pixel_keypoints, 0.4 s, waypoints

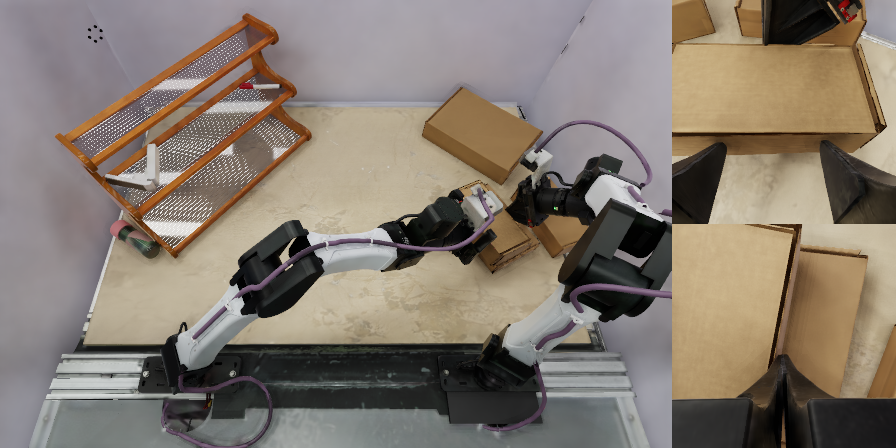R 399 -29 903, -58 -12 81, 76 -46 47, 0. L 304 14 866, 83 -21 51, 46 77 -44, 77. Camera 861, 1 -48 -88

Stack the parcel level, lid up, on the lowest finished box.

R730483505675478504678473504 L603522515651529519628483514
